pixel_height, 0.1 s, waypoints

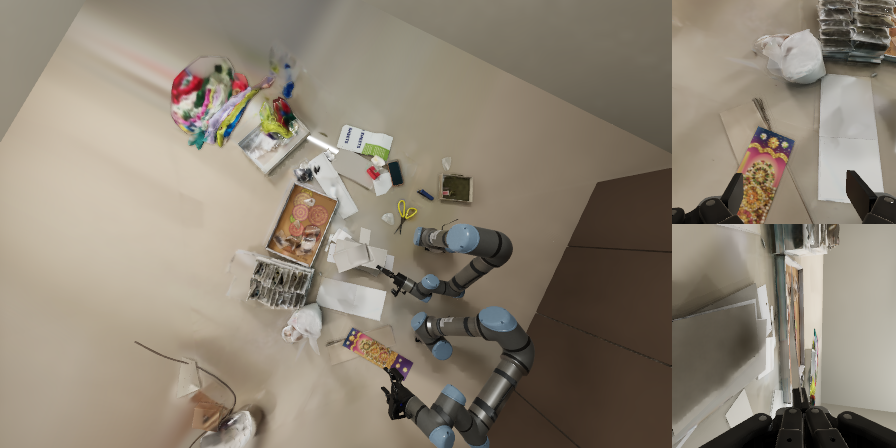R 259 1290 -208, -83 27 49, -23 -96 13, 2. L 221 1011 -676, -48 88 7, 13 -1 99, 88. Camera 1434, 0 100 4, 100 0 0

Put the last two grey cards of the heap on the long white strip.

R384270109501502501499
